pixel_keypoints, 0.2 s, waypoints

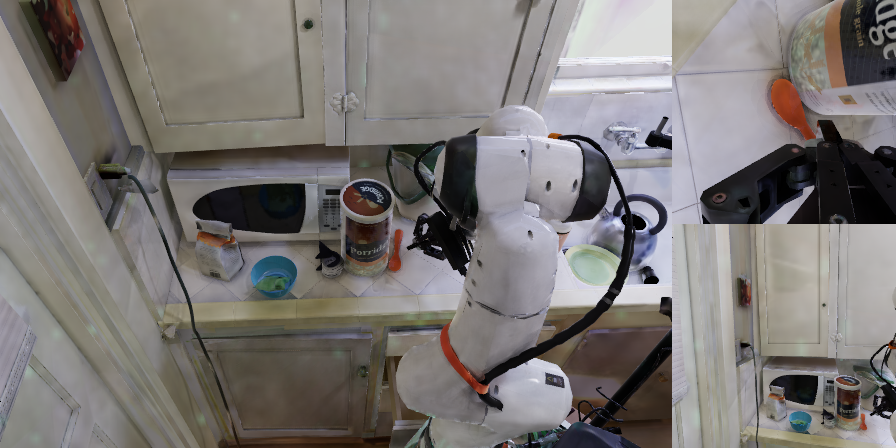R 198 57 1303, -61 35 71, -49 -87 0, 0. Camera 1077, 0 -68 -73

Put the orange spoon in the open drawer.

R603500529572531526566517526
